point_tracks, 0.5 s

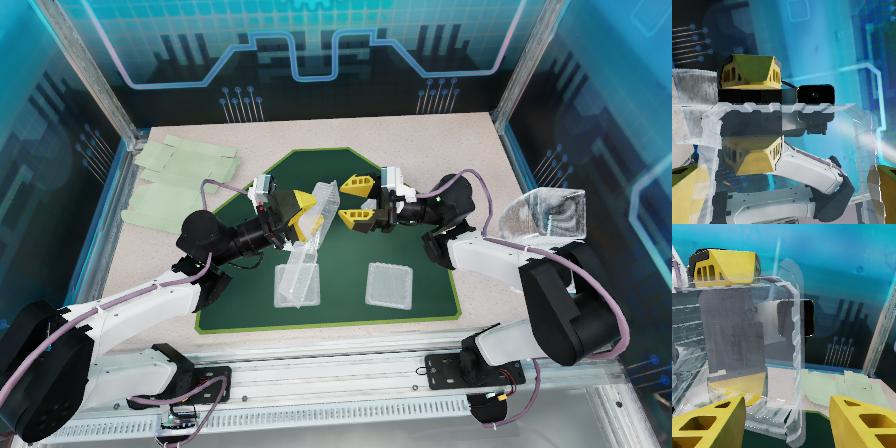R 17 -42 671, -99 -9 -10, 5 -93 35, 43. L -39 -22 645, 93 -37 3, -11 -35 -93, 82. Camera 824, 0 -53 -85
0: (408.9, 207.4, 0.683)
1: (344.6, 217.1, 0.660)
2: (346.0, 186.0, 0.682)
10: (250.2, 237.0, 0.641)
11: (308.9, 199.8, 0.598)
12: (318.3, 221.9, 0.693)

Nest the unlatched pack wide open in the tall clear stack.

0: (396.9, 203.0, 0.677)
1: (331.5, 211.9, 0.654)
2: (333.7, 180.6, 0.675)
10: (250.2, 237.0, 0.641)
11: (309.7, 201.6, 0.604)
12: (317.7, 220.6, 0.686)
